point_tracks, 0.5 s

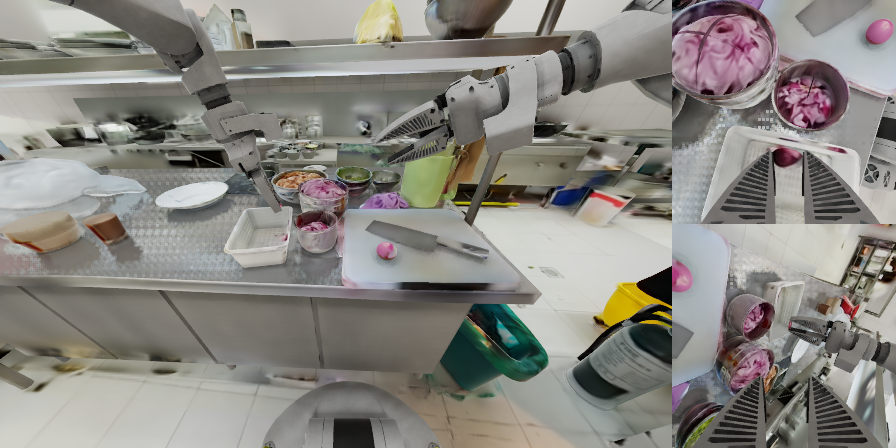R 111 -158 405, -80 19 57, -58 -49 -65, 51. L -164 -55 526, 27 76 59, 32 50 -80, 34. Base. Camera 1209, -2 -84 -54
0: (455.2, 120.2, 0.337)
1: (395.5, 160.5, 0.428)
2: (382.0, 135.1, 0.382)
10: (252.2, 162.1, 0.456)
11: (276.3, 208.3, 0.505)
12: (274.8, 199.9, 0.548)
base: (0.000, 0.000, 0.000)

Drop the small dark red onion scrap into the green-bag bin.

0: (455.3, 120.1, 0.337)
1: (395.6, 160.5, 0.428)
2: (382.0, 134.8, 0.381)
10: (262.4, 156.9, 0.451)
11: (286.7, 202.8, 0.506)
12: (285.9, 194.2, 0.545)
